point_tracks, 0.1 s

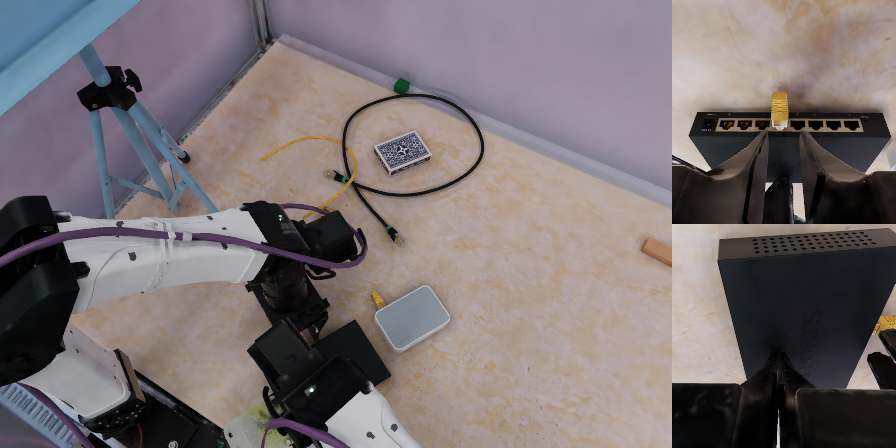R -9 239 690, -14 37 92, -51 -82 25, 0. L -50 166 729, 0 49 87, 85 -45 26, 23. Camera 762, 0 -48 -88
0: (341.8, 388.3, 0.580)
1: (333.0, 399.5, 0.688)
2: (325.9, 386.6, 0.693)
10: (297.3, 307.2, 0.625)
11: (315.2, 327.8, 0.734)
12: (289.9, 342.5, 0.723)

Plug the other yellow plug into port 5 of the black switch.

0: (343.1, 383.5, 0.560)
1: (334.3, 396.8, 0.668)
2: (327.0, 383.6, 0.673)
10: (296.6, 291.5, 0.597)
11: (315.8, 315.0, 0.707)
12: (289.5, 330.0, 0.696)
